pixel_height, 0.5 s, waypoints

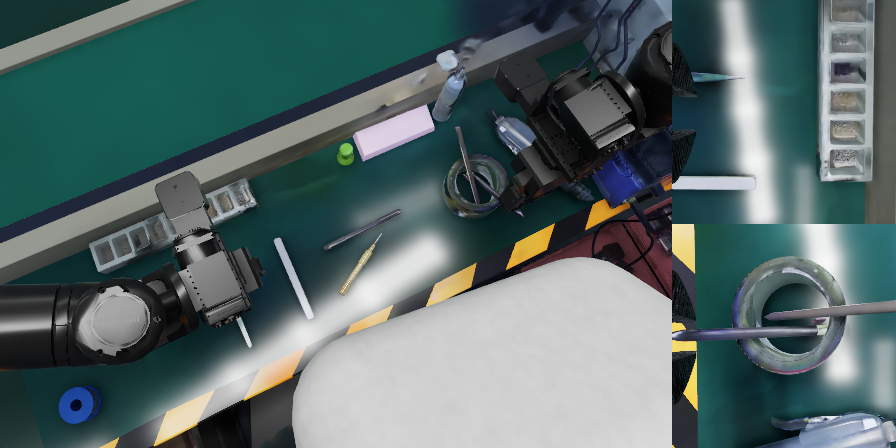R 285 743 211, 5 99 -10, 90 0 44, 20. L -149 753 97, -7 98 16, 91 0 42, 23. Camera 846, 0 97 23, 100 0 0

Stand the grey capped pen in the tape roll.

R524198123515499507507 L239276093500500500501
